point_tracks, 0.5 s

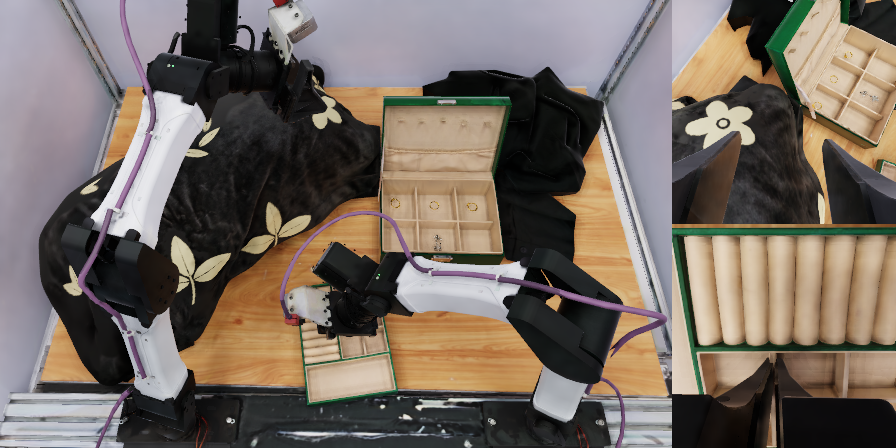R 20 195 955, -42 50 76, -13 -86 50, 3. L -36 -211 834, 83 -15 53, 44 77 -46, 61. Camera 952, -3 -49 -87
0: (378.8, 306.4, 0.864)
1: (348.0, 338.1, 0.949)
2: (346.2, 325.6, 0.961)
10: (242.4, 91.3, 0.770)
11: (323.9, 107.2, 0.815)
12: (302.6, 73.8, 0.852)

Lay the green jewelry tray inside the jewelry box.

0: (378.4, 301.7, 0.847)
1: (345.0, 332.7, 0.932)
2: (343.4, 321.9, 0.942)
10: (242.5, 91.4, 0.770)
11: (323.9, 107.2, 0.815)
12: (302.7, 73.9, 0.853)
